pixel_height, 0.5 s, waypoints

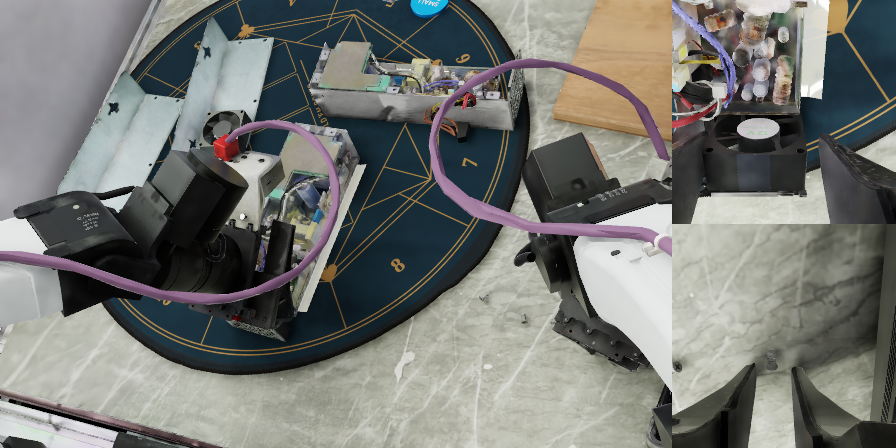R 44 685 230, 16 97 19, 80 -1 -60, 20. L -294 649 303, 15 92 37, 93 0 -37, 65. Camera 701, -27 83 48, 95 31 0

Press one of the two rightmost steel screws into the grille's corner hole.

R610340018501500501499 L241276095500499501492
